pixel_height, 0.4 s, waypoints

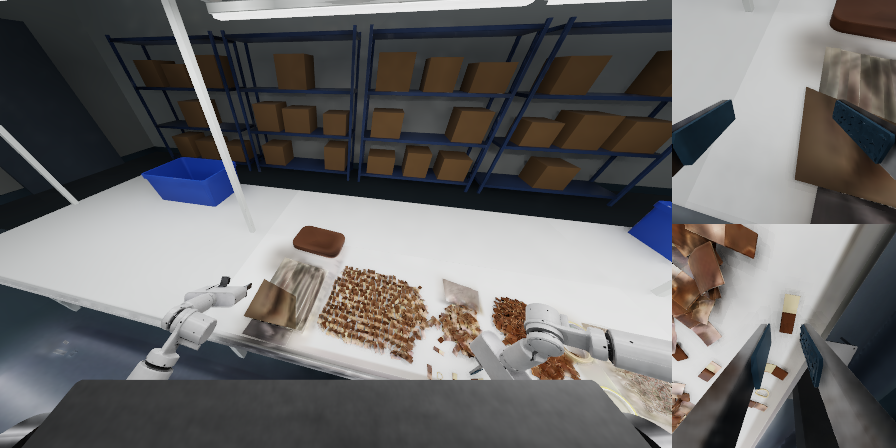R 477 798 163, 0 100 0, 20 1 -98, 27. L -415 701 451, -2 69 73, 100 3 0, 94. Base. Camera 830, 0 63 78, 100 0 0

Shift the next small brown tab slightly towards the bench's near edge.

R481380021500520500498 L237286129 B500500500
